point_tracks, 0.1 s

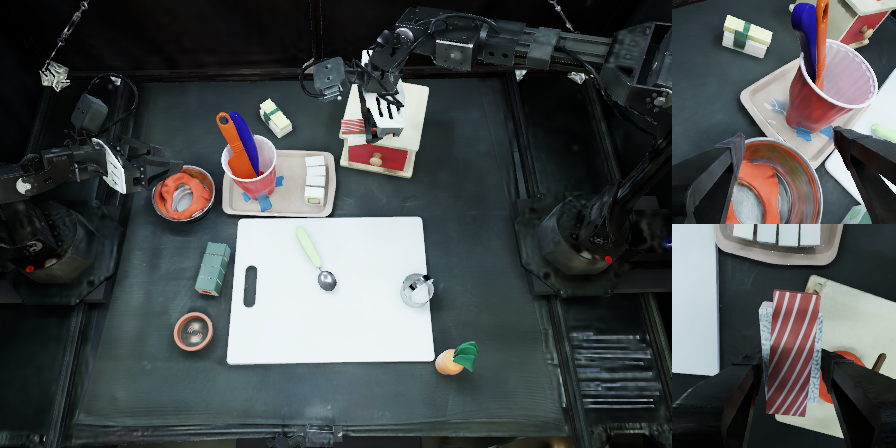R 57 -166 810, -22 43 88, -12 -90 41, 36. L -294 -115 818, 75 -26 60, 65 45 -61, 60. Camera 843, 0 -40 -91
0: (391.1, 80.1, 0.705)
1: (371.2, 141.9, 0.798)
2: (366.4, 115.6, 0.822)
10: (96.0, 171.5, 0.745)
11: (178.9, 166.9, 0.793)
12: (159.2, 150.1, 0.842)

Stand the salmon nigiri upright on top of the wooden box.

0: (400.6, 58.6, 0.702)
1: (376.1, 113.1, 0.804)
2: (375.1, 103.8, 0.812)
10: (96.0, 171.4, 0.745)
11: (178.9, 166.9, 0.793)
12: (159.2, 150.0, 0.842)
